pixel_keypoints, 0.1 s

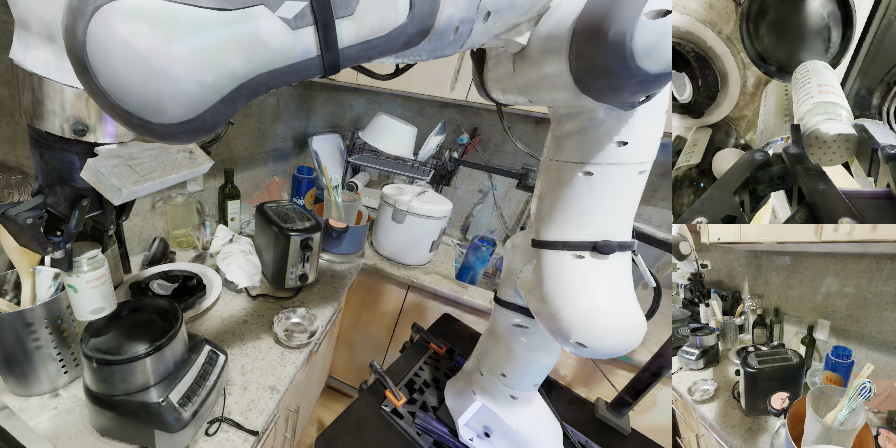R -326 36 345, -41 81 43, -17 39 -90, 41. Camera 523, 16 -89 -42

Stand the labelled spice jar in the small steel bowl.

R359422673350525595340534710
